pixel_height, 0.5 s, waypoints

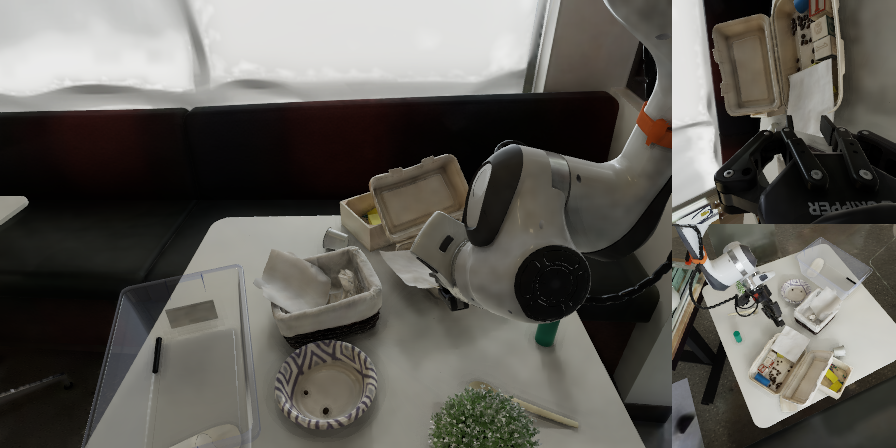R 130 468 568, -12 57 81, 11 82 -56, 40. Camera 581, -4 56 83, 100 8 0

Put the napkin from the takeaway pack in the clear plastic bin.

R425295087505503504501
